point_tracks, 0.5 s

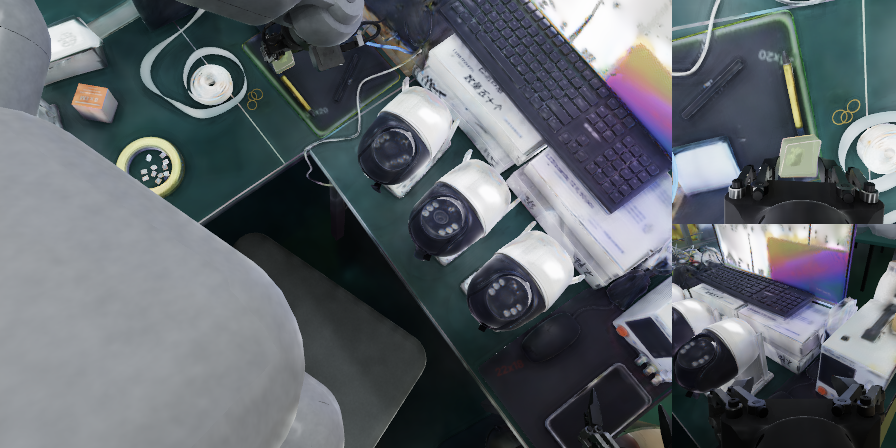R 381 232 826, 17 -65 74, 97 22 -3, 89. L -97 -300 1112, -27 -2 96, -89 40 -24, 44. Camera 1075, 0 -24 -97
0: (644.3, 489.1, 0.737)
1: (585.7, 391.5, 0.828)
2: (668.0, 410.8, 0.825)
10: (295.3, 36.0, 0.997)
11: (264.7, 60.2, 1.105)
12: (297.8, 48.1, 1.120)

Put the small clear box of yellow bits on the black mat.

10: (312.9, 27.7, 1.047)
11: (290.1, 52.1, 1.158)
12: (300.3, 45.8, 1.164)
